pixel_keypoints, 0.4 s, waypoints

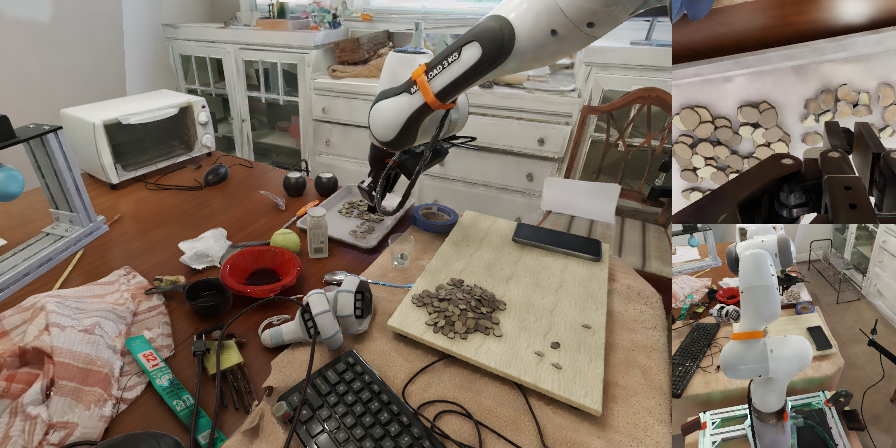R 88 -40 907, -12 77 63, -68 40 -61, 12. Camera 501, 0 -86 -51

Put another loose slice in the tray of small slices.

R536423533527483528522488536
